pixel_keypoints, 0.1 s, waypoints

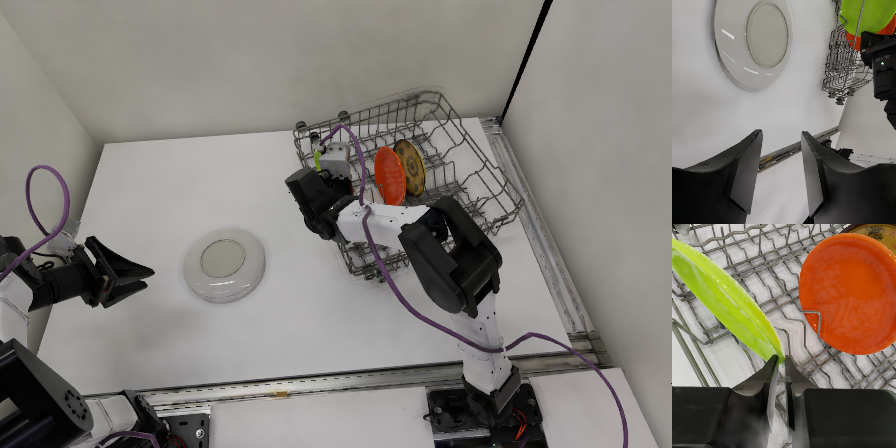R 30 -76 942, 31 -53 79, 94 6 -33, 7. L -365 99 761, 54 -20 82, 53 -67 -52, 39. Camera 846, -2 -56 -83

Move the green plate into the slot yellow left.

R496488488509449488517449490 L238612500311562498302594501
